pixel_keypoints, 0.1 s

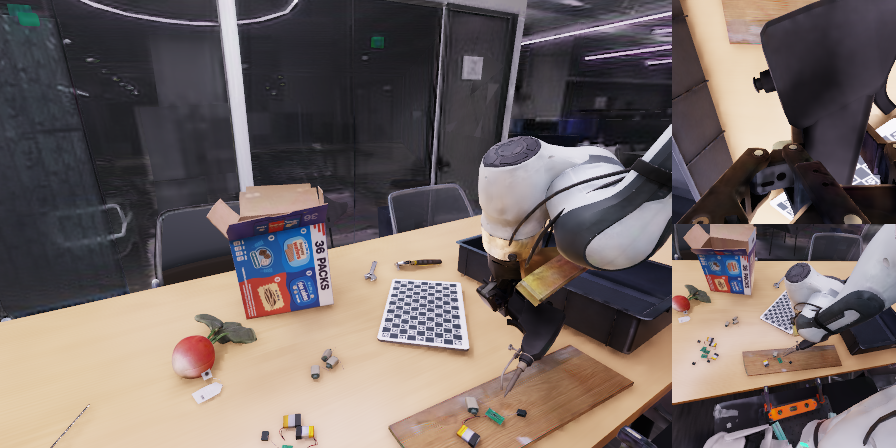R 345 157 641, 33 75 58, -86 49 -15, 45. Camera 506, -2 -95 -32

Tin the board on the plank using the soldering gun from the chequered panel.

R671574517676629510667638519
